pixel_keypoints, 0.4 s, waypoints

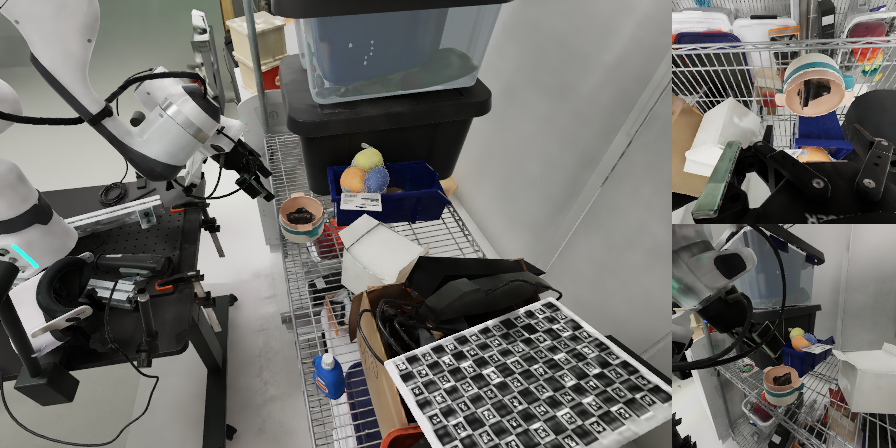R -159 -89 909, 55 52 66, -19 -69 70, 87. Camera 776, 0 -70 -72

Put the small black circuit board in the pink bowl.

R401397502438467500435423505
